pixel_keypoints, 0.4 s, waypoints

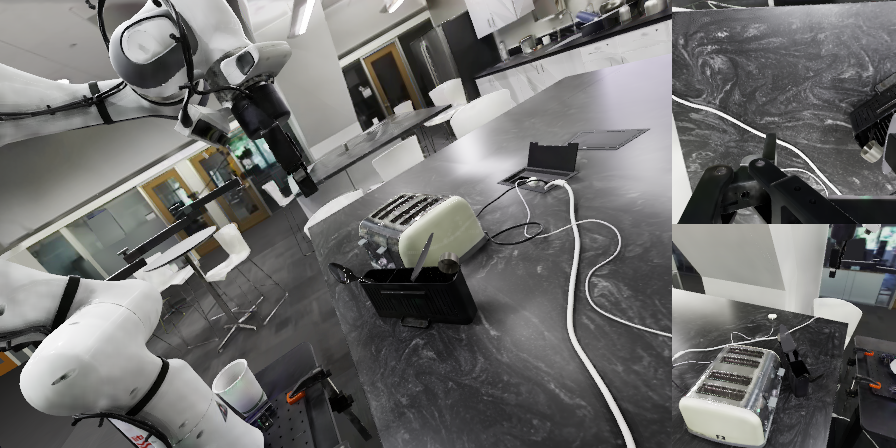R -37 -47 502, 52 84 12, -4 -11 99, 80. Camera 512, -48 -82 -30

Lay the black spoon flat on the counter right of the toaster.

R474428744490527802498496750
